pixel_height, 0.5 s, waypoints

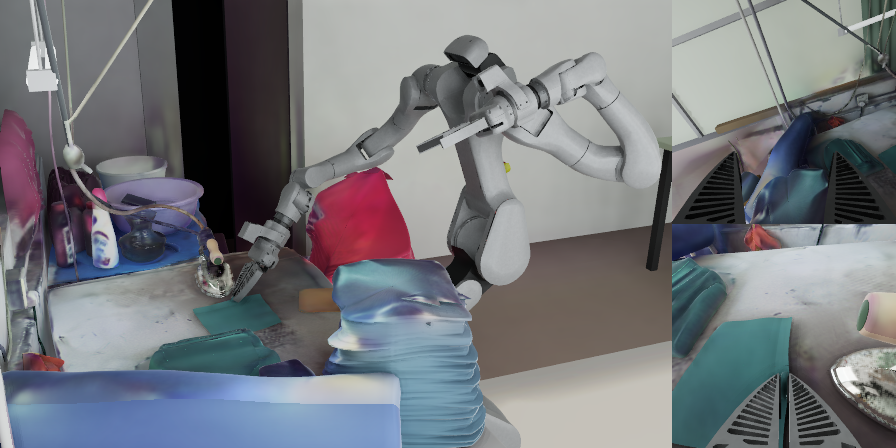R -283 930 1943, -50 75 -43, -53 12 84, 8. L 200 378 1505, -87 34 -35, -25 32 92, 119. Camera 956, 0 34 94, 100 0 0

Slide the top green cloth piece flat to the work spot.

R237295025500500500492
